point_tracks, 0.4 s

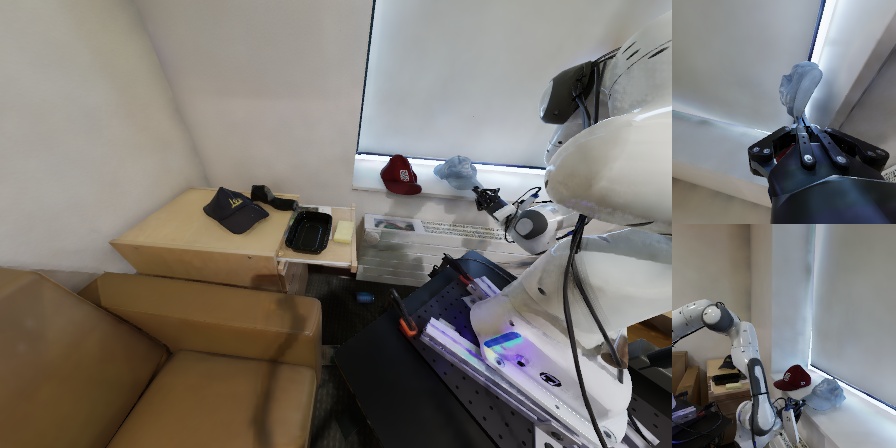R 646 -159 866, -21 -73 65, 5 65 76, 3. Camera 480, 5 -78 -63
0: (496.1, 207.2, 0.788)
1: (477.6, 187.6, 0.857)
2: (475.1, 191.5, 0.874)

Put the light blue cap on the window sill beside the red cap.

0: (492.2, 209.7, 0.812)
1: (474.9, 190.4, 0.881)
2: (472.7, 193.7, 0.897)
